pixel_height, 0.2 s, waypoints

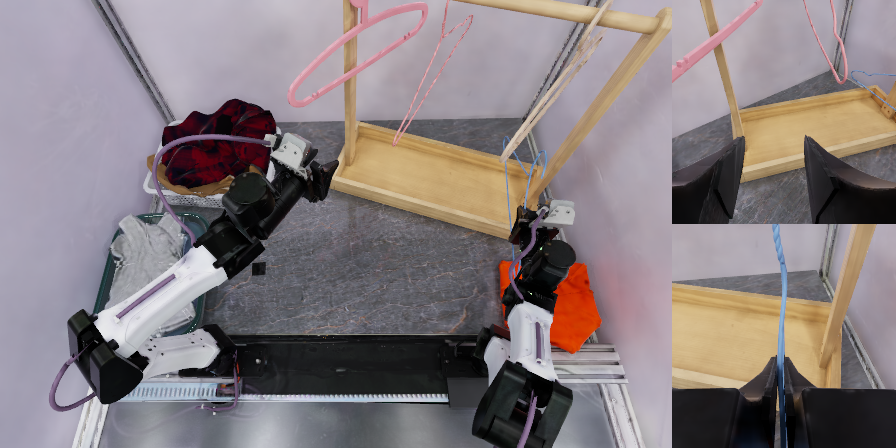R 397 773 459, 14 0 99, 99 0 -14, 4. L -47 591 474, 57 -6 82, 82 3 -57, 45. Camera 967, -3 87 49, 100 4 0

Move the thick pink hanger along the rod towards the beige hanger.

R524210194500500500496 L306163362494513503501
